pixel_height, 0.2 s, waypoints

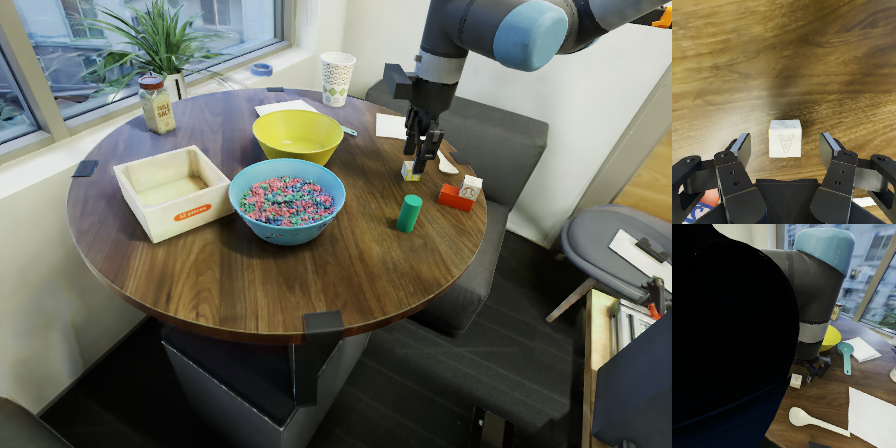R 185 347 602, 0 100 0, -9 0 100, 60. Camera 392, 6 66 75, 100 -10 0

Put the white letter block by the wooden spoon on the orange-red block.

R414162035500501500499
